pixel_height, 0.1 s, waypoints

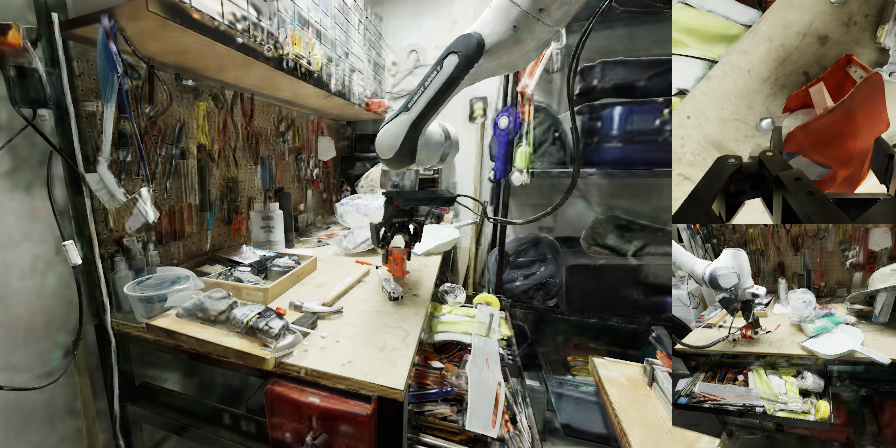R 143 237 767, -2 100 1, -92 -1 -39, 61. Camera 291, 0 19 98, 100 2 0

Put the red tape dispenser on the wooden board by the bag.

R382239112500487498460
